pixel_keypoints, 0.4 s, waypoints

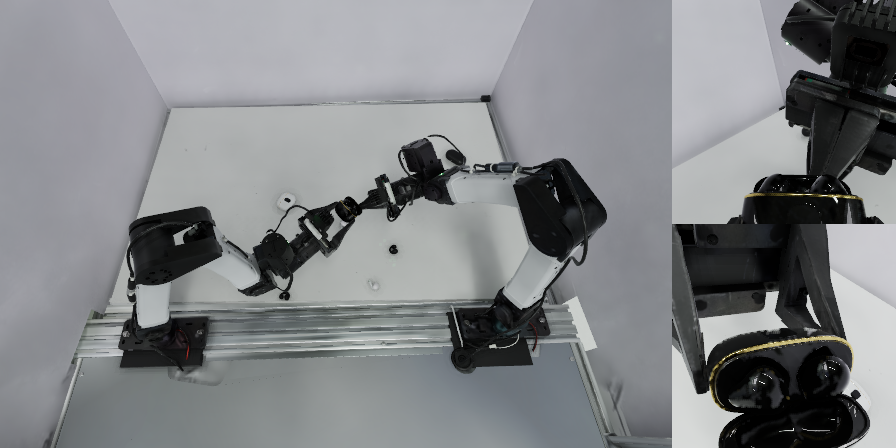R 55 -39 850, -92 34 20, -33 -94 7, 0. L 13 -21 815, 74 -63 22, 67 73 -16, 54. Camera 876, -2 -49 -87

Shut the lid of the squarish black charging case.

R573442468525475473522462472 L466536501514500502496471499
